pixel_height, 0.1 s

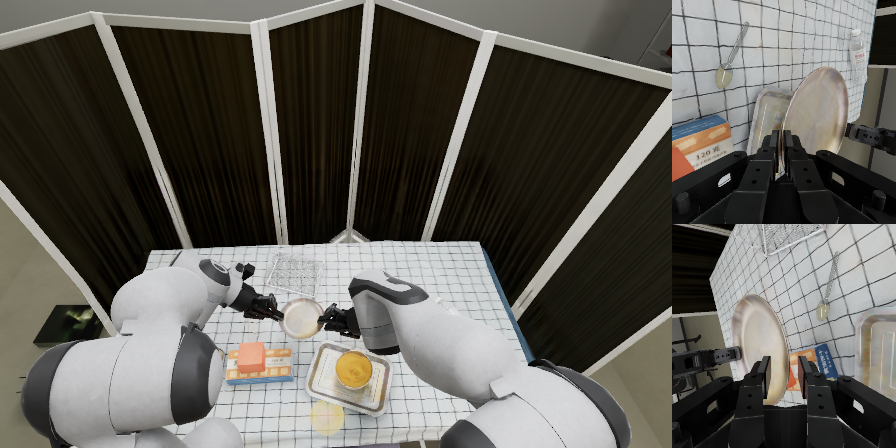R 3 921 497, -70 66 27, 61 75 -24, 26. L -141 934 525, 71 70 -5, 70 -71 2, 5. Camera 1133, 2 72 69, 100 -3 0

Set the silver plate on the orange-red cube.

R334321227497501497505 L274317199500500500495
